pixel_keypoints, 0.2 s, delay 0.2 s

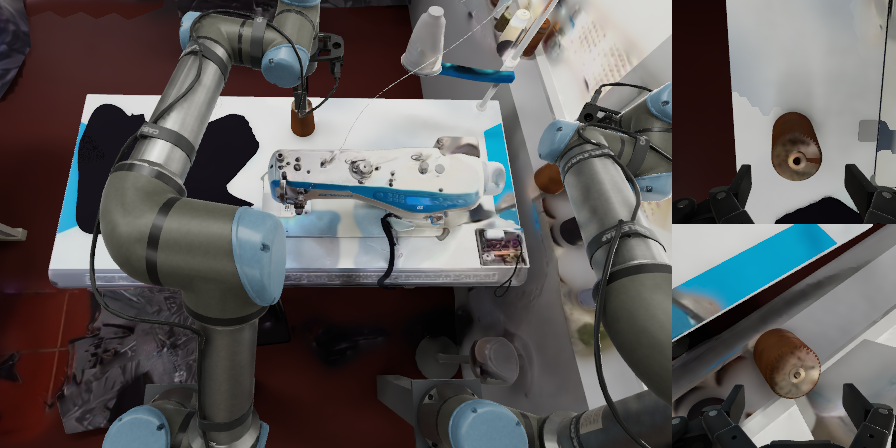R 590 -158 940, 8 12 99, 47 -88 7, 87. L -85 -318 968, -5 31 95, 2 95 -31, 81. Camera 962, 5 -31 -95

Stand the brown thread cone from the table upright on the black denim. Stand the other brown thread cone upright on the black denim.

R770370548732434525739380550 L465282556467351551467306547
